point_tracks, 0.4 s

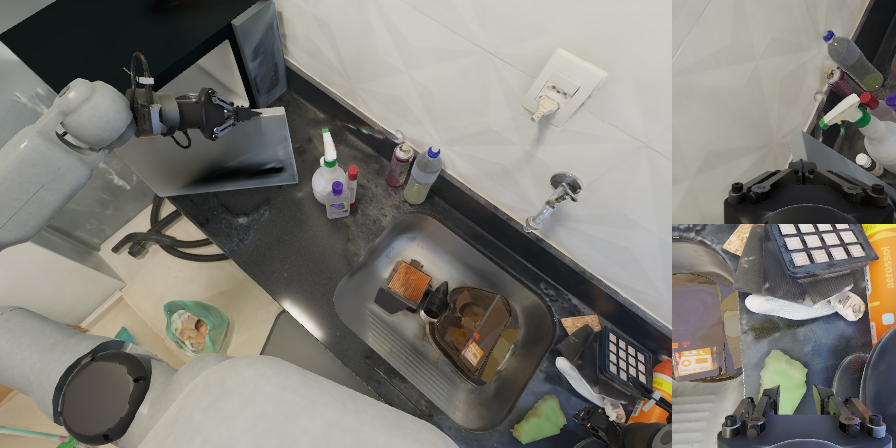R 484 390 723, 13 31 94, 71 63 -30, 36. L -156 -223 746, 73 -22 64, -4 93 36, 0. Camera 935, 0 -37 -93
0: (621.4, 438.6, 0.610)
1: (571.4, 412.8, 0.731)
2: (598.0, 435.9, 0.714)
10: (200.4, 114.8, 0.669)
11: (258.4, 118.3, 0.750)
12: (258.1, 108.0, 0.743)

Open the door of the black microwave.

0: (621.4, 438.5, 0.610)
1: (571.5, 413.0, 0.731)
2: (597.7, 435.8, 0.714)
10: (199.2, 128.3, 0.666)
11: (258.2, 132.1, 0.746)
12: (258.1, 121.8, 0.739)
